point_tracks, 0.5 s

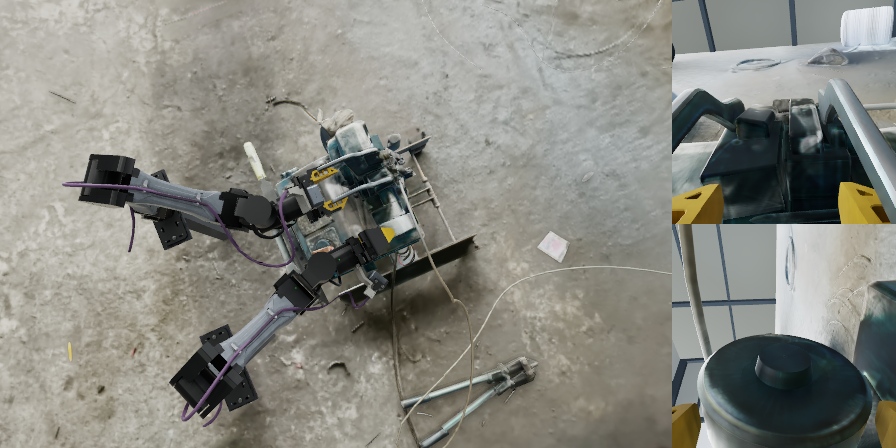R 109 30 1006, 88 -44 18, -11 19 98, 77. L 5 -82 962, 91 -41 1, 41 91 -2, 47. Camera 1962, 0 -12 -99
0: (337.4, 261.9, 0.984)
1: (390.2, 233.6, 0.959)
2: (380.8, 240.8, 1.053)
10: (286.6, 208.4, 0.961)
11: (345.0, 199.4, 0.961)
12: (331.9, 170.5, 0.963)

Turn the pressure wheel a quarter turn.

0: (348.9, 254.8, 0.929)
1: (400.9, 227.8, 0.961)
2: (378.5, 239.3, 1.032)
10: (290.3, 196.6, 0.882)
11: (353.6, 189.5, 0.894)
12: (340.5, 158.6, 0.899)
